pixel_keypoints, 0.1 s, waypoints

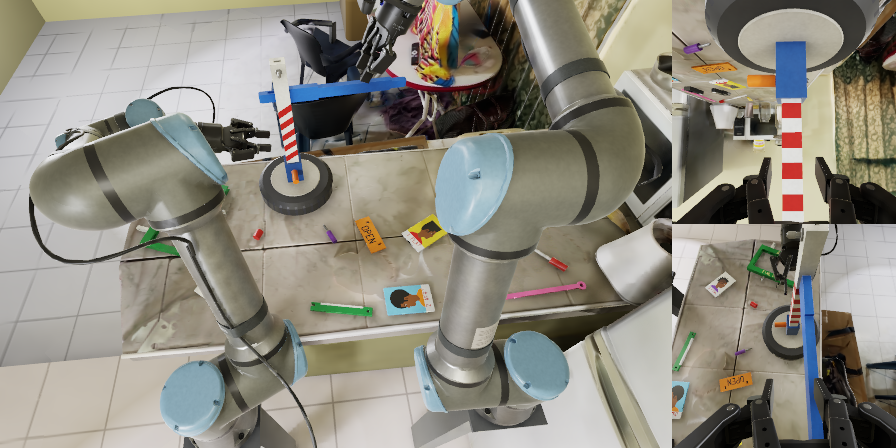R 63 -344 878, -41 54 73, -16 -83 53, 44. L -184 -220 1038, 96 0 29, -17 -81 56, 47. Camera 945, -3 -56 -83

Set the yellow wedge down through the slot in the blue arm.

R624243518600327527592294527 L385374501430366498432389503
